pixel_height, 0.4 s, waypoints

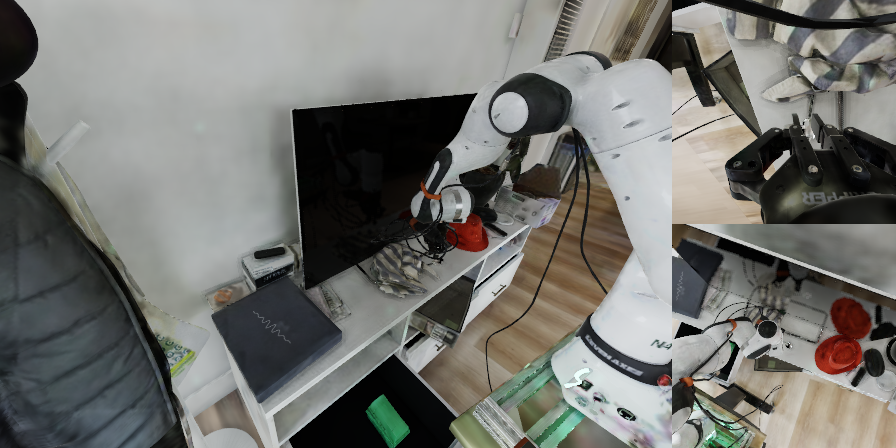R 397 646 846, 10 99 3, -43 1 90, 22. Camera 1222, 1 52 85, 100 -2 0

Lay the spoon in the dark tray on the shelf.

R431253568501501500501
